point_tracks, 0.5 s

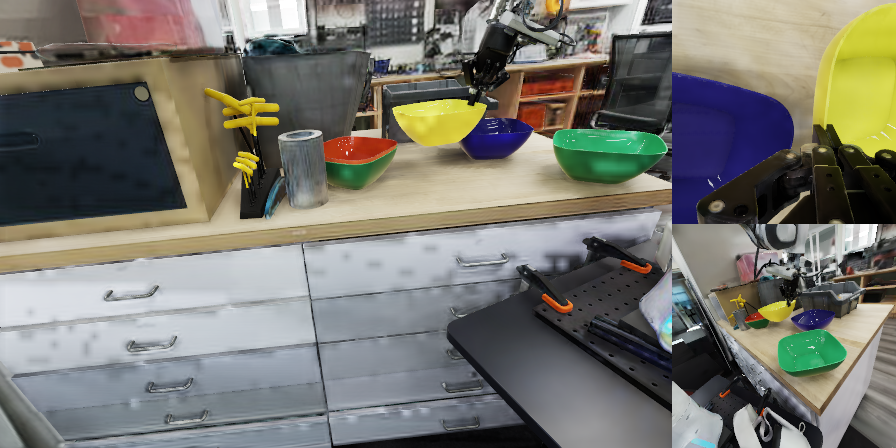R 349 -312 824, -26 89 38, -95 -16 -28, 3. Camera 311, -8 -88 -47
0: (494.7, 49.6, 0.779)
1: (477.2, 102.3, 0.827)
2: (469.8, 99.9, 0.821)

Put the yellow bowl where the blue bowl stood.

0: (483.2, 57.3, 0.782)
1: (463.7, 108.2, 0.845)
2: (456.1, 105.6, 0.848)
